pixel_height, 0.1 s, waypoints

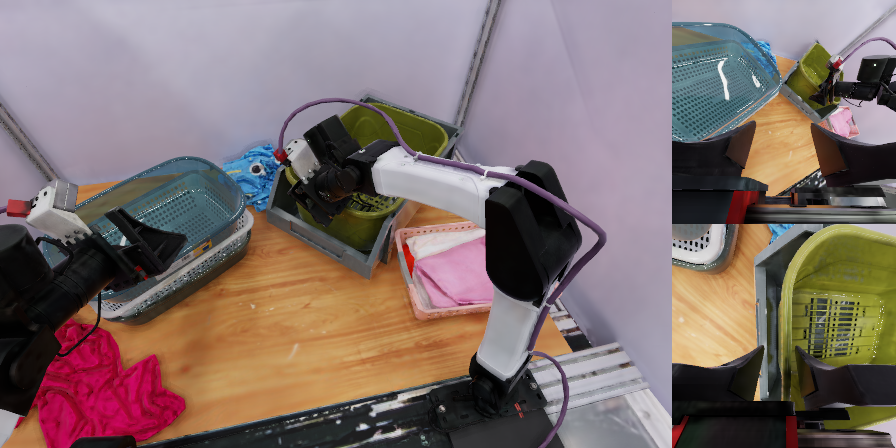R -29 570 526, -43 76 48, 54 -21 81, 50. L -275 444 335, 24 26 94, 86 -51 -8, 88. Camera 717, 0 76 65, 100 0 0

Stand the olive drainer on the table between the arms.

R325207140502503502500 L157245273
